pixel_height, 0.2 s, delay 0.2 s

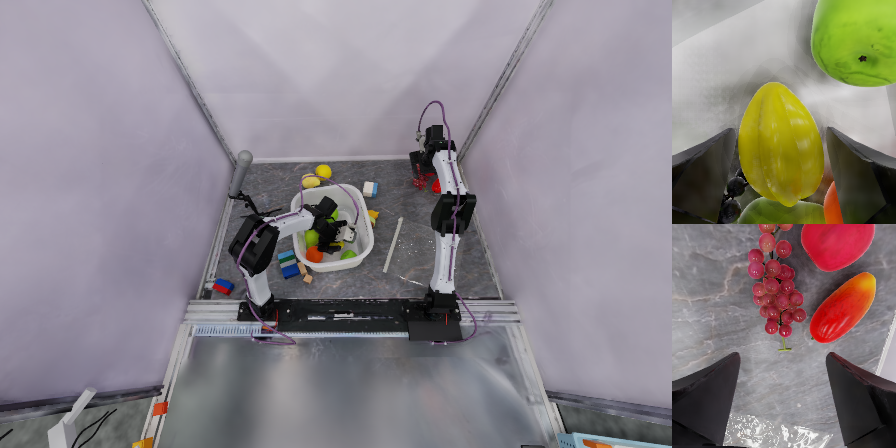R 360 831 714, 12 86 49, 98 -19 8, 77. L -38 929 432, 50 86 -10, -25 3 -97, 77. Camera 957, -3 87 49, 100 3 0

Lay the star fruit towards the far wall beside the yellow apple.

R425173126500500500499 L334244028500500500448
